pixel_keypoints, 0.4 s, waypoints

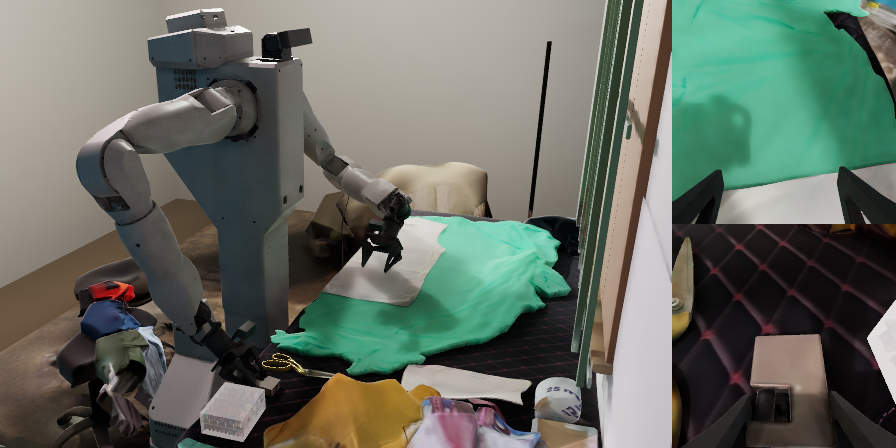R -188 364 1496, 74 66 -14, -43 31 -85, 47. L 115 124 1881, -38 83 -40, -87 -18 47, 71. Camera 879, 0 -94 -34

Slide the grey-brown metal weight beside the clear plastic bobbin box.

R385681499430719504412746495 L553512500524558501553568499
